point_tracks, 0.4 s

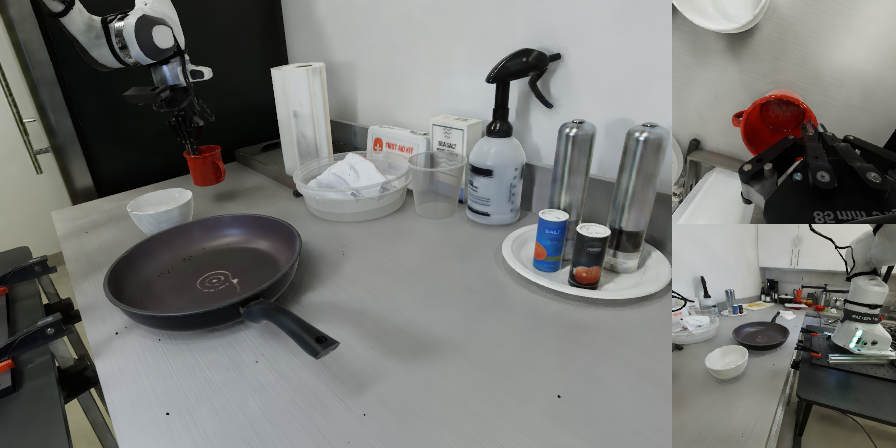R -355 -177 1068, 12 90 42, -80 -16 58, 5. Camera 390, -9 -89 -44
0: (180.9, 104.3, 1.018)
1: (196.8, 153.5, 1.061)
2: (190.8, 152.8, 1.075)

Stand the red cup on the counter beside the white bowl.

0: (185.2, 109.3, 0.951)
1: (201.7, 161.4, 0.996)
2: (196.0, 160.9, 1.007)
